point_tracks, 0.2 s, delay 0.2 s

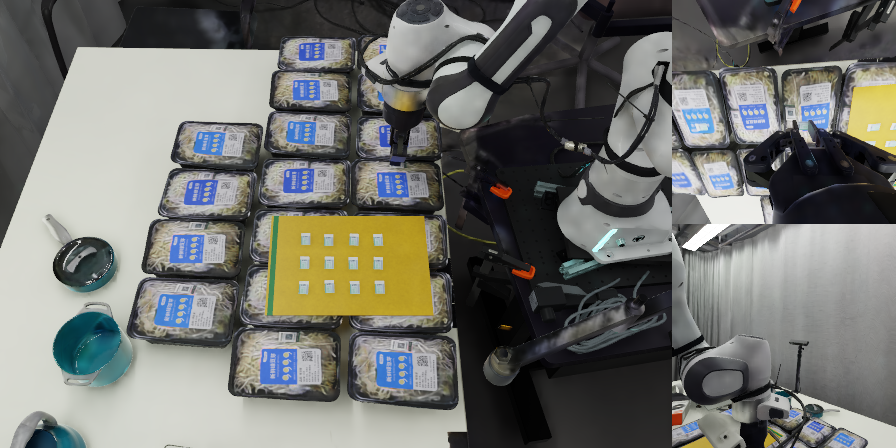R 119 -136 1174, -2 54 84, -8 84 -54, 24. Camera 1036, 0 -55 -84
0: (402.8, 113.3, 1.073)
1: (396.3, 146.9, 1.186)
2: (395.7, 164.2, 1.162)

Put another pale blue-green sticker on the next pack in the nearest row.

0: (391.9, 85.7, 1.146)
1: (387.0, 124.4, 1.252)
2: (387.0, 131.5, 1.241)
